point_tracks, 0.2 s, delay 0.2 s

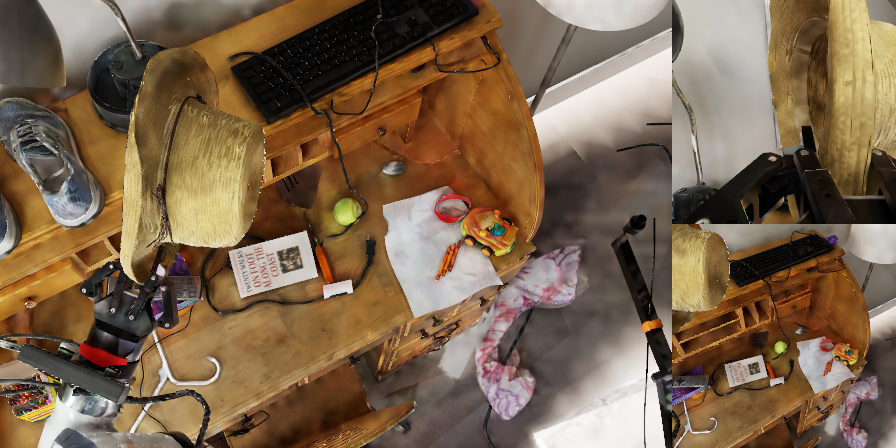R -242 34 874, 36 -93 -3, 93 36 -3, 22. Camera 1403, 0 -40 -91
0: (119.6, 334.4, 0.878)
1: (136.9, 244.0, 0.875)
2: (166.4, 255.6, 0.874)

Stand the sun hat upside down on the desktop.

0: (121.2, 361.2, 0.923)
1: (155.5, 282.5, 0.917)
2: (169.0, 289.1, 0.922)
